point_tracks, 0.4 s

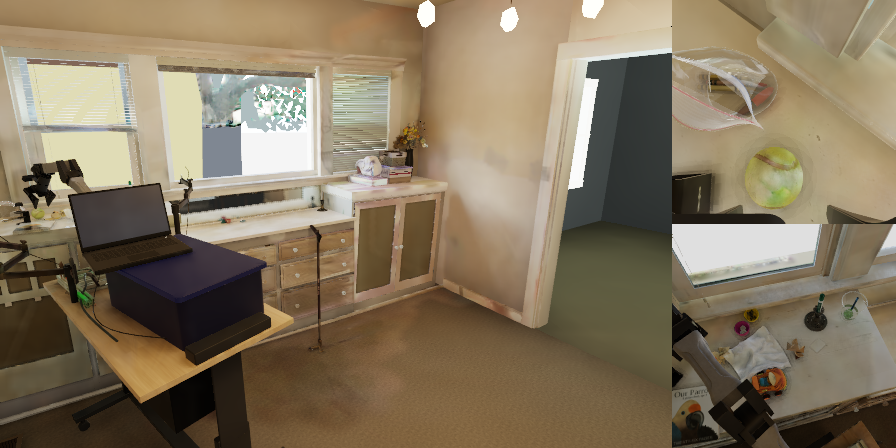R -1721 -106 2362, -55 74 39, 32 -25 91, 72. Camera 617, 0 -96 -27
0: (47.8, 190.1, 2.316)
1: (34.3, 207.5, 2.320)
2: (49.9, 204.3, 2.405)

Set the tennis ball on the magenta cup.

0: (47.2, 188.8, 2.308)
1: (33.4, 206.3, 2.311)
2: (49.0, 203.0, 2.397)
